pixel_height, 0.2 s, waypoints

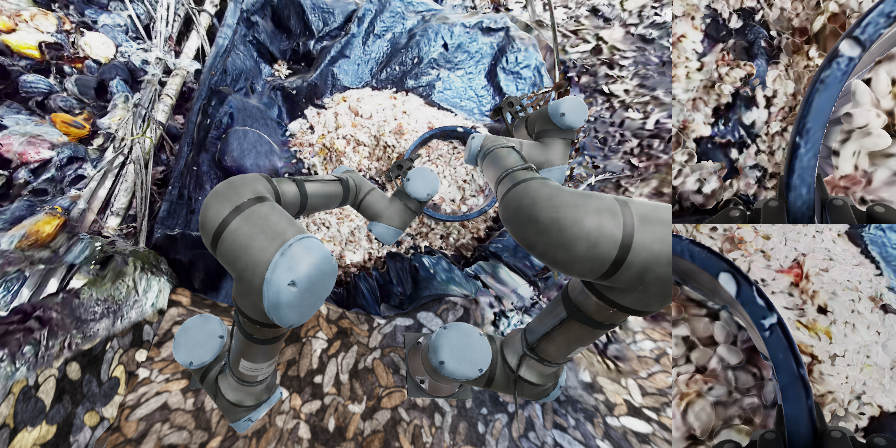R 453 818 735, -16 87 47, 84 -13 52, 19. L 224 895 596, 14 88 44, 82 -36 45, 20. Camera 1099, -1 87 50, 100 1 0

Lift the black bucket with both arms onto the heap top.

R488145282495500502481 L415197213496500502480
